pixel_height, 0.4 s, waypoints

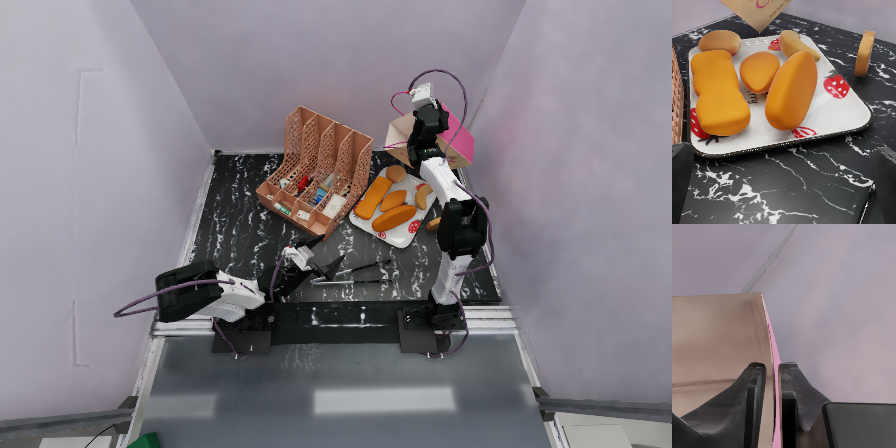R 345 596 770, 50 -7 86, 67 -60 -44, 5. L -21 759 369, 72 -24 65, 67 1 -74, 88. Camera 951, 0 86 51, 100 1 0

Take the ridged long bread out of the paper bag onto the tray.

R461119341502523544495 L330247191500500500501
